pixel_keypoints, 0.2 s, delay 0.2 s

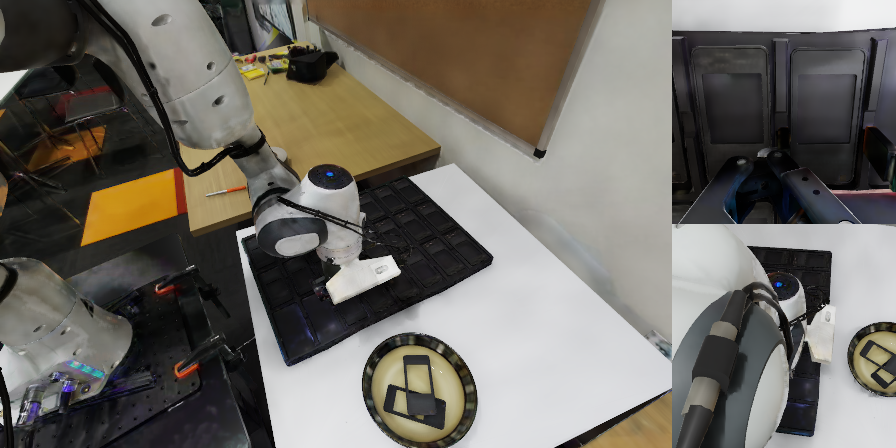R 21 164 749, 9 69 71, -90 36 -23, 58. Camera 696, -10 -69 -71

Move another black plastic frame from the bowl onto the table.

R504549477525587480492610478
